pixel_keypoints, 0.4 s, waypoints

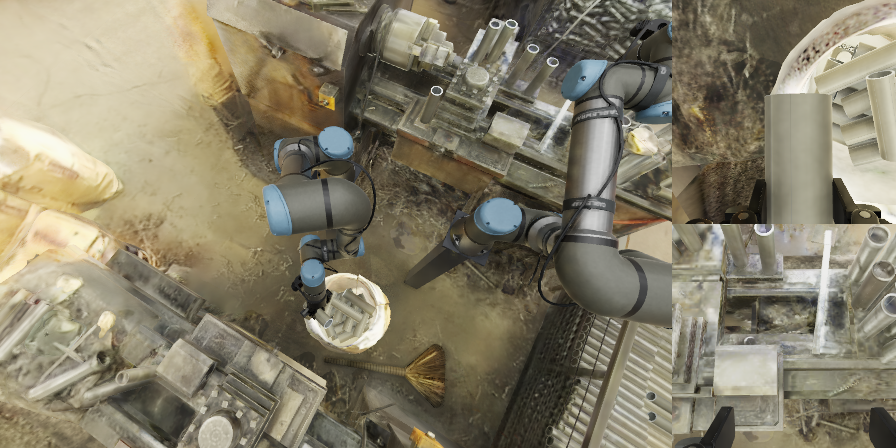R 720 -374 855, 23 -8 97, 88 45 -17, 88. L -71 345 1204, 1 63 78, 73 -54 43, 44. Camera 2007, 0 -34 -94

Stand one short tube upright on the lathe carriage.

L448584467455620433449623448
